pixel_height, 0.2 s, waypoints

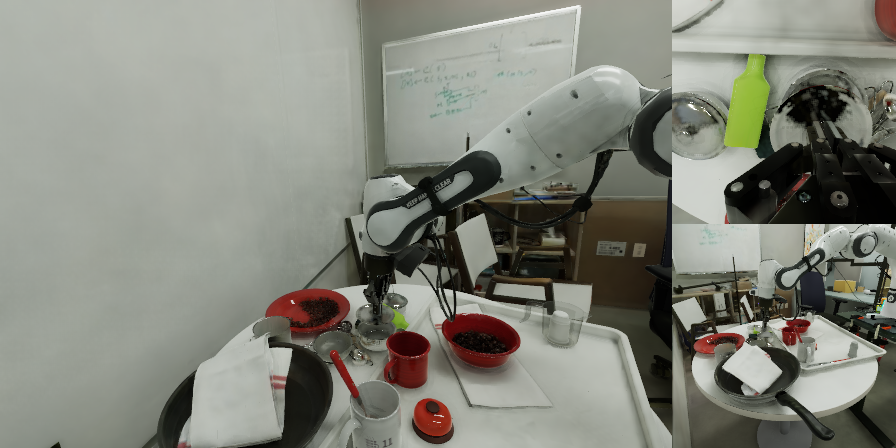R 77 410 706, -7 100 6, -54 1 -84, 3. Camera 497, -2 24 97, 100 7 0

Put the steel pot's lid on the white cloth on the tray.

R391299134498507498497
